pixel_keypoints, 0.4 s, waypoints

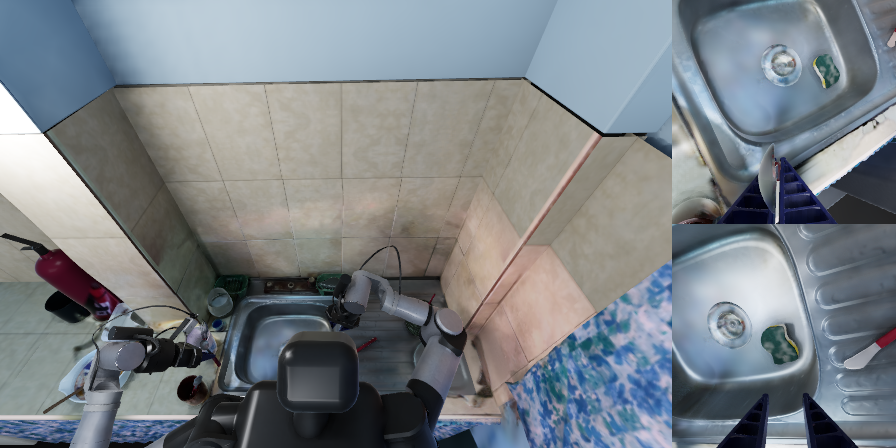R 3 390 1046, -23 61 76, 93 36 -1, 26. L -413 438 929, 52 32 79, 84 0 -55, 5. Camera 1156, -2 -70 -71

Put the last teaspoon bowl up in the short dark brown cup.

R529642529519654536530670512 L311746432345732463341729454
